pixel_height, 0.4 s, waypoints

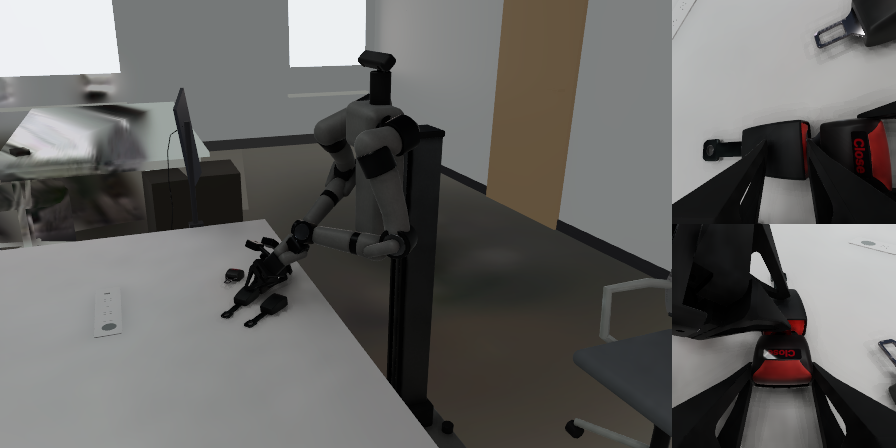R -227 800 1660, -42 41 -81, -89 -1 46, 50. L -254 785 1600, -68 73 3, 43 37 83, 35. Base. Camera 821, 0 34 94, 100 0 0

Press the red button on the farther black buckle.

R264282023500500500484 L251289033500499498494
